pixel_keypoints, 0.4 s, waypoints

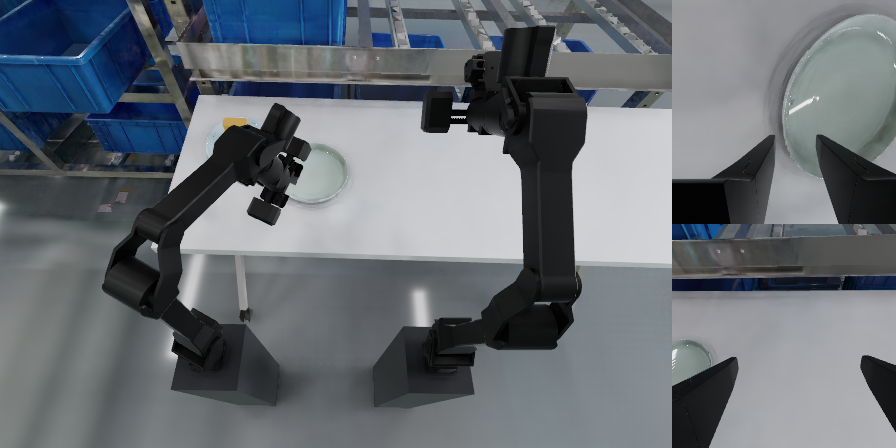R 229 -200 625, -3 -34 94, 100 0 4, 86. L -105 -79 795, 16 17 97, 42 -90 9, 28. Camera 718, 2 -50 -87

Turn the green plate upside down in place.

R658338500 L435422501458435501450459502
